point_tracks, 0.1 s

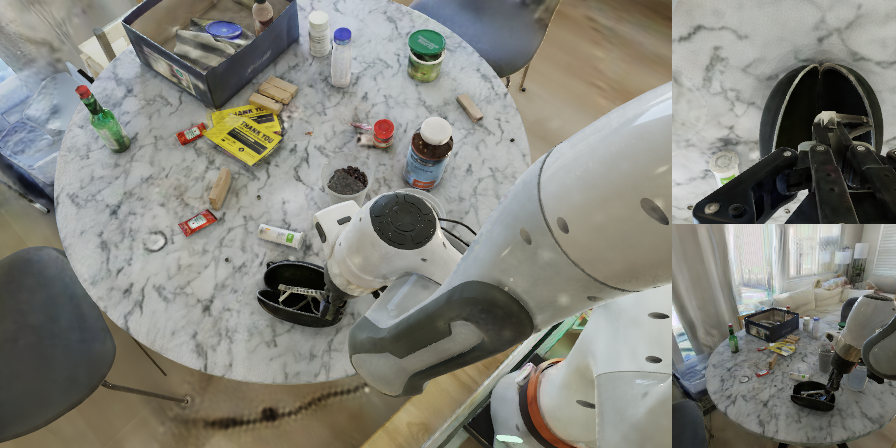R -10 118 790, -23 36 90, -32 85 -42, 10. Camera 844, 0 -45 -89
0: (348.2, 274.7, 0.681)
1: (332.9, 285.0, 0.796)
2: (327.4, 300.8, 0.783)

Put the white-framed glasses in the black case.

0: (346.0, 269.9, 0.689)
1: (328.4, 281.1, 0.802)
2: (324.7, 291.7, 0.794)
